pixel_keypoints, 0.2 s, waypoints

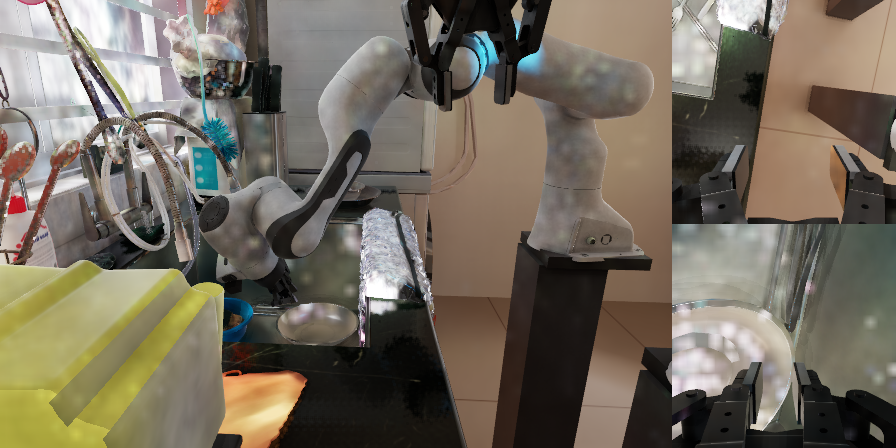R -105 159 1012, 33 54 77, -10 -79 60, 20. L 136 -132 434, 10 91 40, 99 -13 6, 50. Camera 296, 0 -96 -29

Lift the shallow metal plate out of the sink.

R434557450453624432456606435 L589137507627314554564342529
